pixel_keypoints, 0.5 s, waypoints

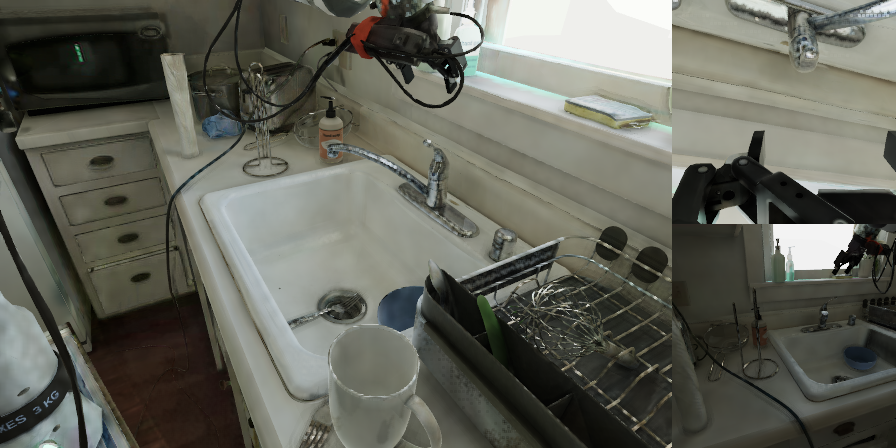R 171 -249 752, 40 50 77, -70 -38 60, 84. Camera 500, 0 -84 -54

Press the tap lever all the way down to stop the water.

done
